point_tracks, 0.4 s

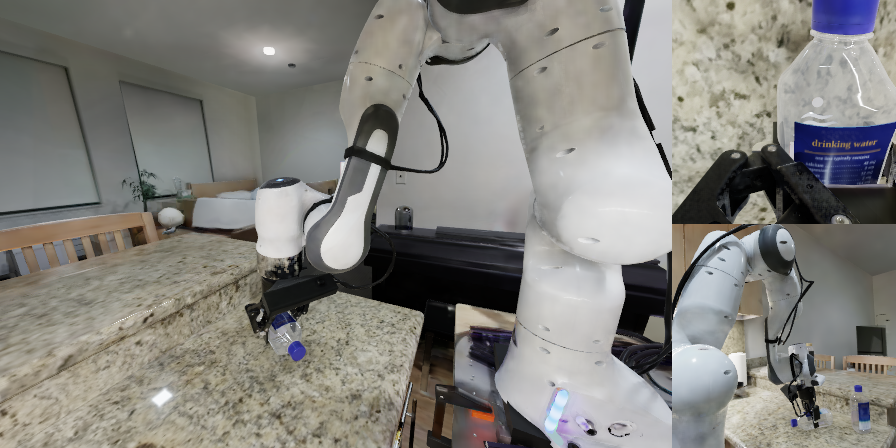R -126 246 544, -8 93 37, -82 14 -55, 58. Camera 387, -2 -97 -24
0: (280.3, 288.5, 0.500)
1: (296.2, 325.7, 0.565)
2: (263.2, 339.3, 0.522)

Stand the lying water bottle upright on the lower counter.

0: (282.5, 259.6, 0.502)
1: (291.4, 310.5, 0.531)
2: (274.0, 314.8, 0.512)
